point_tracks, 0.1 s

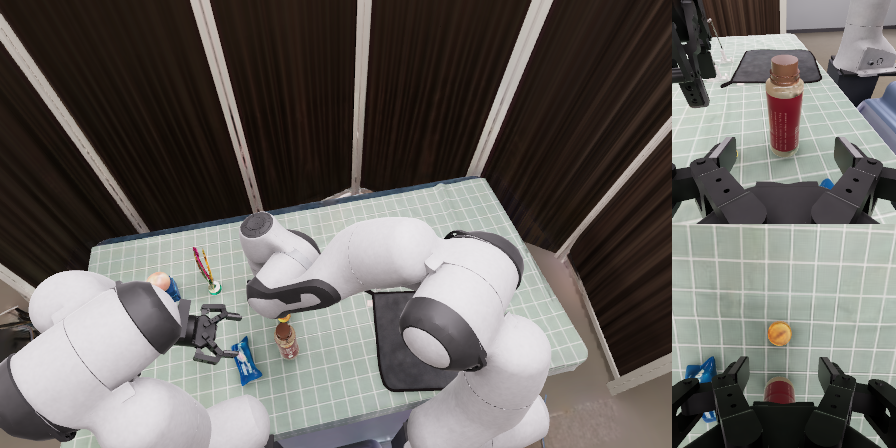R -151 188 1101, 3 57 82, 97 -20 11, 62. L -250 283 1045, 91 20 36, 4 82 -57, 85. Camera 1160, -1 -57 -82
0: (272.5, 273.0, 1.002)
1: (264.3, 297.6, 1.096)
2: (294.5, 290.8, 1.105)
10: (188.2, 330.4, 1.002)
11: (235.3, 356.3, 1.015)
12: (239.2, 316.0, 1.075)

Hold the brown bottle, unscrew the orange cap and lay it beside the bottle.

0: (271.6, 272.5, 1.003)
1: (262.8, 297.1, 1.096)
2: (292.9, 290.5, 1.106)
